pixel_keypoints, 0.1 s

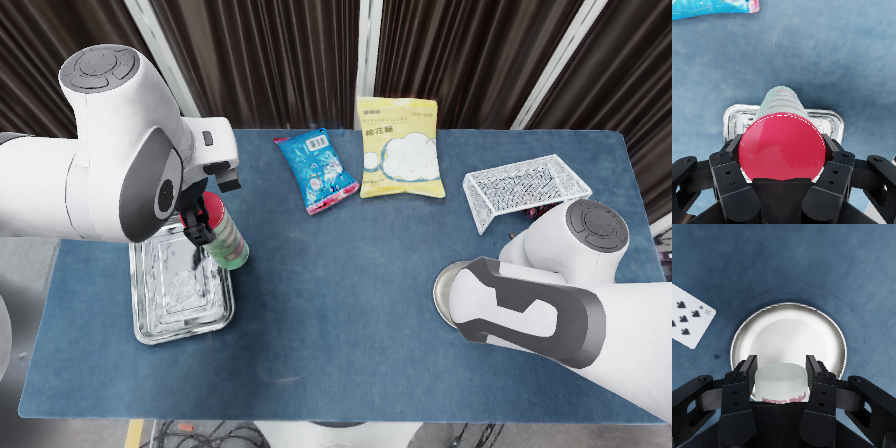R 268 120 807, -5 37 93, -90 39 -20, 43. L -205 -14 711, 1 38 92, 29 88 -37, 64. Camera 863, -2 -39 -92

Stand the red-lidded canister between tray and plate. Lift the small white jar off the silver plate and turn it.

R697572449662595451652604458 L365445471391519486385481466
